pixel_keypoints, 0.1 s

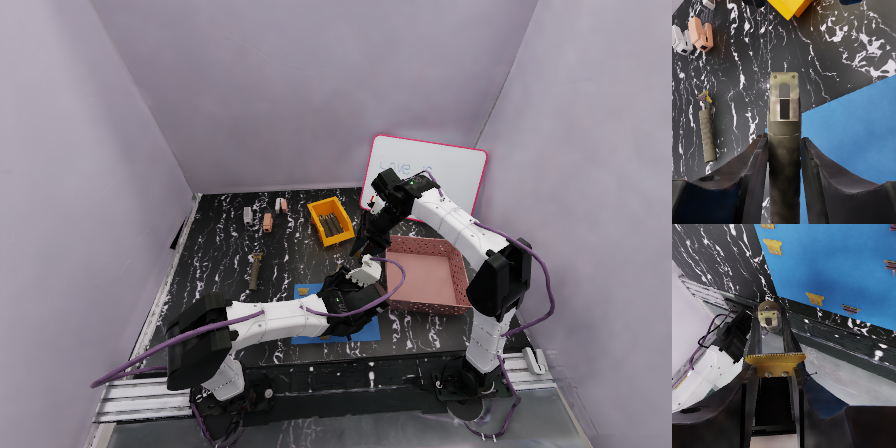R 61 79 745, -57 59 57, 82 48 32, 25. L -7 160 762, -12 -44 89, 78 51 35, 22. Camera 826, 1 -64 -76

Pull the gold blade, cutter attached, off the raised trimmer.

R553504491520540496526544486 L503631500500587495495583505
